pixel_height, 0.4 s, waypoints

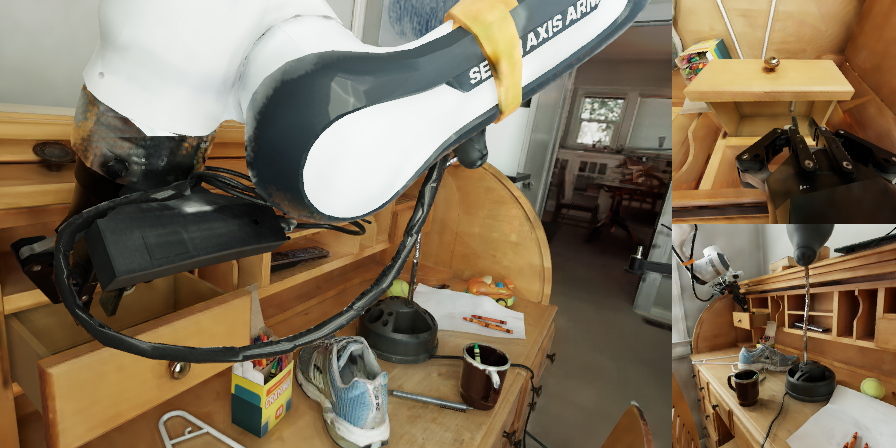R -209 186 341, -40 88 27, -61 -3 -79, 18. Camera 436, 2 25 97, 100 -9 0

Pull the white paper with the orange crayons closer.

R246268290488496477501
